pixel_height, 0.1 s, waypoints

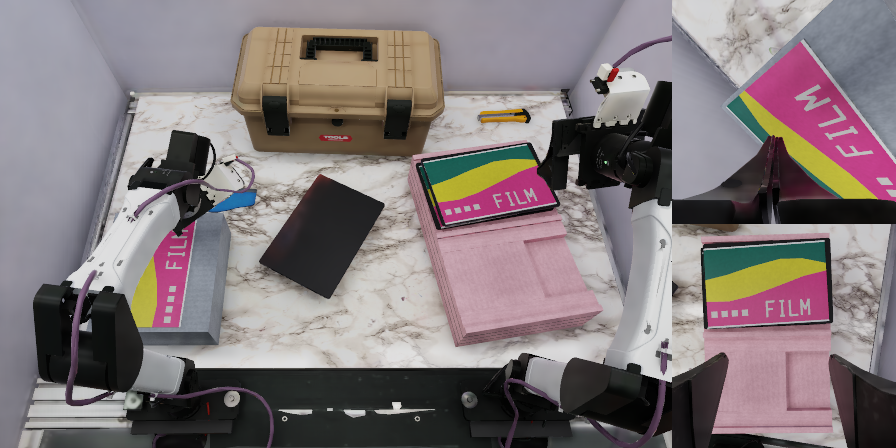R 369 624 457, -12 64 76, 99 0 16, 85. L -316 807 465, -26 87 41, 60 48 -64, 0. Camera 960, 0 87 49, 100 0 0

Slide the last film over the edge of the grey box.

R573163337500500501501 L107246148473423463501
